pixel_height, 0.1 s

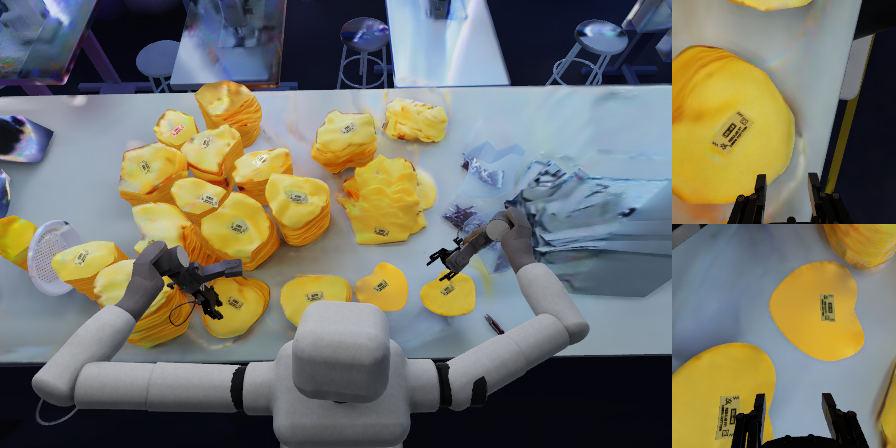R 312 1214 499, -55 82 -19, -61 -23 76, 54. L -356 1171 359, 27 94 -21, 24 -28 -93, 39. Camera 1309, -1 88 48, 100 1 0

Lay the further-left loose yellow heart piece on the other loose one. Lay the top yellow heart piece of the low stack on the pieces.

R433272092503482493493 L217316127514509496495
